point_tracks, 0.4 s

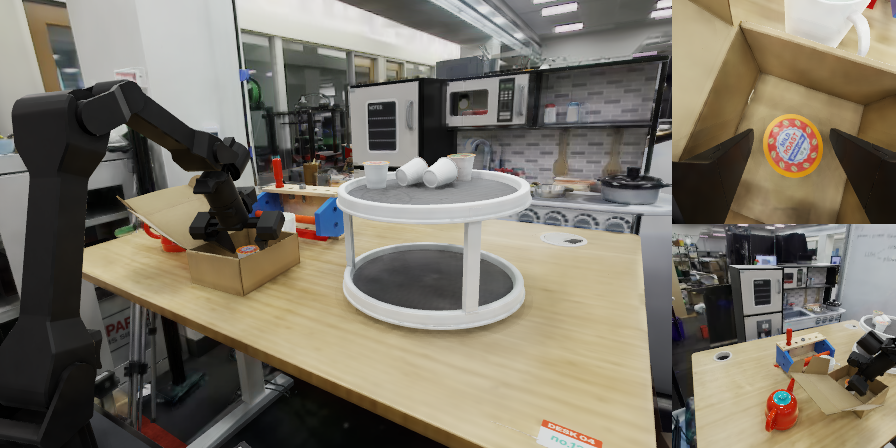R -185 53 811, 17 71 69, 97 -1 -23, 69. Camera 318, -7 -96 -29
0: (227.8, 207.4, 0.729)
1: (229.2, 249.0, 0.821)
2: (267.9, 249.4, 0.801)

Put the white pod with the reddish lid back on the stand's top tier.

0: (227.6, 207.8, 0.729)
1: (229.5, 249.4, 0.821)
2: (266.8, 249.7, 0.802)
